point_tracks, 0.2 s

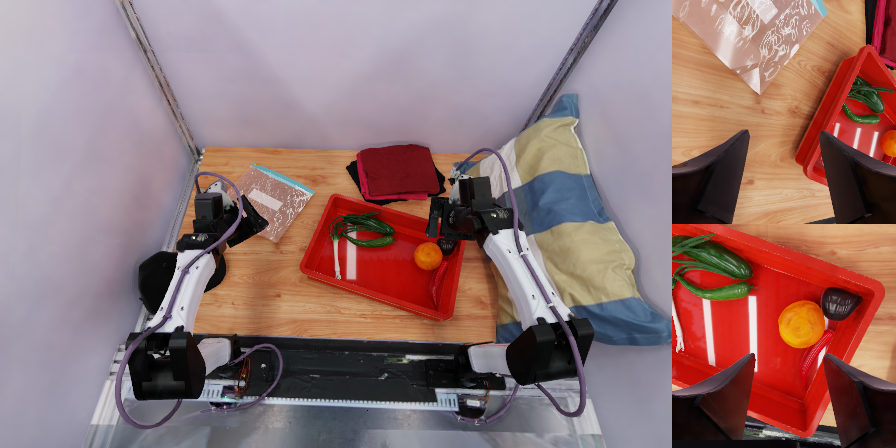R 277 19 932, -13 -6 99, 99 7 14, 65. L -221 8 959, 22 -28 93, 84 -43 -33, 67. Camera 995, 1 -53 -85
0: (463.2, 235.3, 0.813)
1: (425.7, 230.0, 0.926)
2: (456.1, 232.0, 0.938)
10: (232.6, 241.4, 0.847)
11: (266.8, 220.0, 0.945)
12: (242.4, 233.6, 0.974)

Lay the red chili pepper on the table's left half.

0: (456.5, 245.3, 0.815)
1: (427.5, 239.8, 0.935)
2: (456.0, 244.2, 0.934)
10: (241.5, 246.1, 0.866)
11: (266.9, 215.2, 0.955)
12: (249.9, 232.1, 0.988)
